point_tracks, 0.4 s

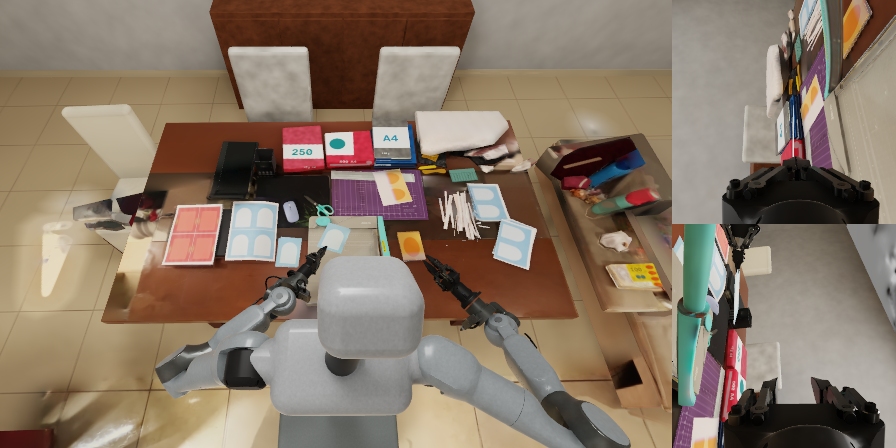R 308 123 1159, -64 -66 39, 4 -55 -84, 40. L -38 89 1313, 52 -59 62, -6 70 71, 2. Camera 1398, 0 -49 -87
0: (455.0, 286.3, 1.112)
1: (425.0, 264.3, 1.184)
2: (429.8, 256.2, 1.134)
10: (308.0, 268.2, 1.239)
11: (325.9, 249.1, 1.321)
12: (326.1, 245.5, 1.305)

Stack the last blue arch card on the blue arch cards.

0: (460.2, 287.6, 1.106)
1: (429.7, 265.5, 1.179)
2: (434.7, 257.3, 1.128)
10: (296.4, 269.5, 1.264)
11: (312.8, 250.9, 1.352)
12: (312.9, 247.3, 1.339)
